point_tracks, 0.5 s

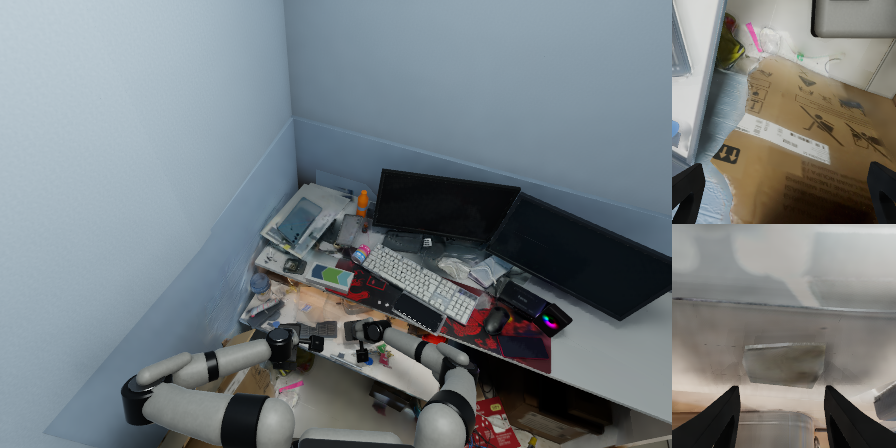R 75 407 1285, -9 25 96, -99 10 -12, 45. L -148 405 1041, -4 64 77, -4 76 -64, 89. Camera 1259, 3 -65 -76
0: (360.1, 330.6, 1.169)
1: (363.4, 327.7, 1.288)
2: (346.9, 330.0, 1.281)
10: (285.9, 338.3, 0.950)
11: (286.5, 370.9, 1.006)
12: (291.1, 335.7, 1.076)

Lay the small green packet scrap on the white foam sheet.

0: (363.0, 342.0, 1.119)
1: (365.4, 337.7, 1.239)
2: (348.2, 341.0, 1.229)
10: (285.4, 337.7, 0.950)
11: (286.0, 370.3, 1.006)
12: (290.6, 335.0, 1.077)
